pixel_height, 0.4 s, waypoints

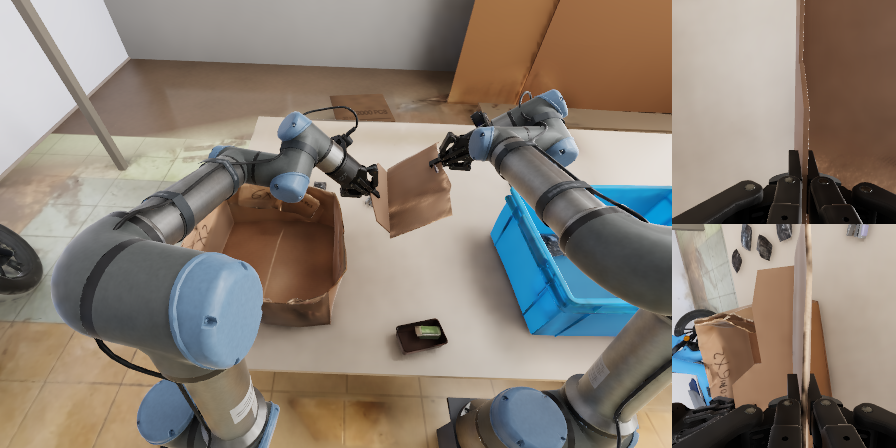R 299 575 725, -76 65 7, 63 75 -18, 6. L 126 617 639, 70 72 7, 71 -70 4, 4. Camera 917, 2 76 65, 100 -3 0

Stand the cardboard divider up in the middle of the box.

R434164342500499499494 L363185330500500500541
